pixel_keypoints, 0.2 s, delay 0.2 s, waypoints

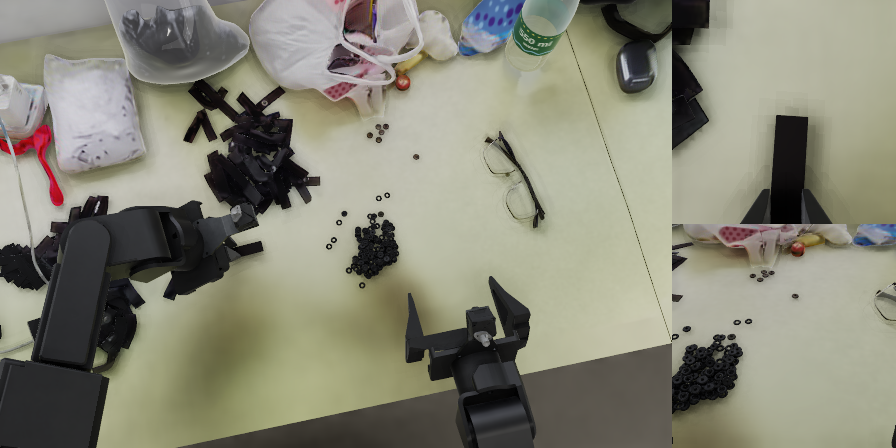R 142 87 857, -18 -79 59, 98 -20 4, 99. L -141 37 930, 46 9 89, 32 91 -26, 14. Camera 926, 0 -27 -96

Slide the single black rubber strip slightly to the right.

L353522497415546497409516495
